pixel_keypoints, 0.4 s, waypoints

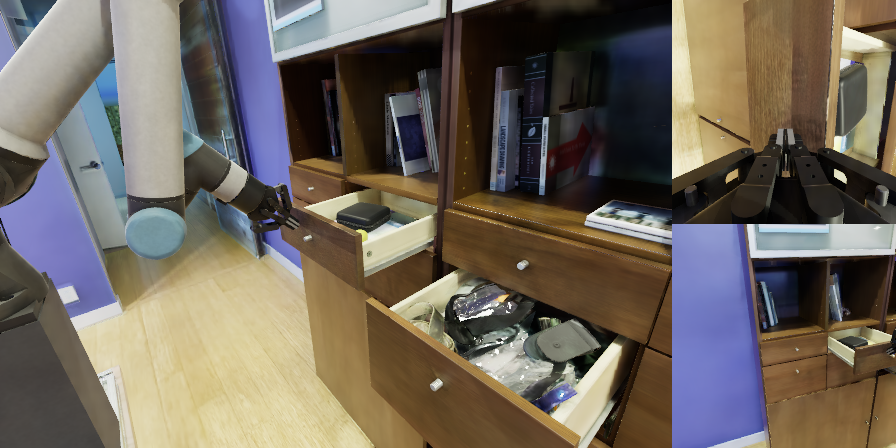R -104 -4 758, 64 46 62, 52 -85 10, 1. Camera 587, -9 -92 -37

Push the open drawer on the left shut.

R429454525466496523469489522
